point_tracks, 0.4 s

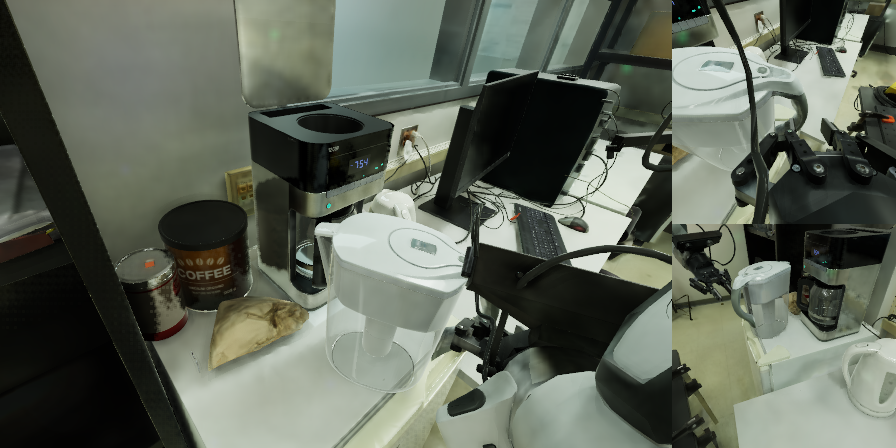R 205 133 405, 23 0 97, 95 23 -23, 42. Camera 645, 8 -83 -55
0: (534.5, 373.9, 0.288)
1: (473.9, 322.9, 0.412)
2: (526.3, 338.2, 0.398)

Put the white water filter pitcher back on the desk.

0: (518.7, 359.6, 0.319)
1: (466.5, 315.3, 0.442)
2: (514.5, 328.6, 0.429)
